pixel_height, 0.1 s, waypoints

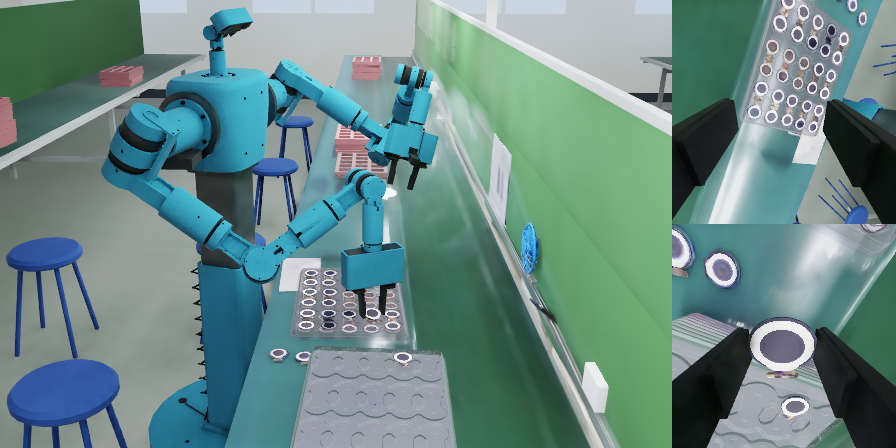R 85 758 1487, 1 100 -2, 94 0 35, 42. L 185 576 1921, -25 92 -30, -90 -34 -29, 58. Camera 900, 0 34 94, 100 0 0

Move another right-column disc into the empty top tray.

R374323134491522500496 L400184322499501500499
